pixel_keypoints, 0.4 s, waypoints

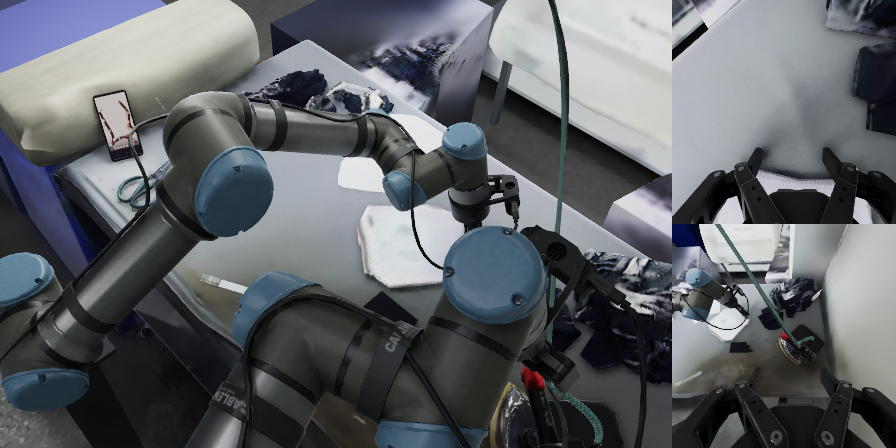R 213 142 779, 32 34 88, 68 57 -47, 88. L 294 47 1401, 24 64 73, -3 76 -65, 87. Camera 1098, 0 -65 -76

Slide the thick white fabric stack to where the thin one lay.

L620478497627563498625507495
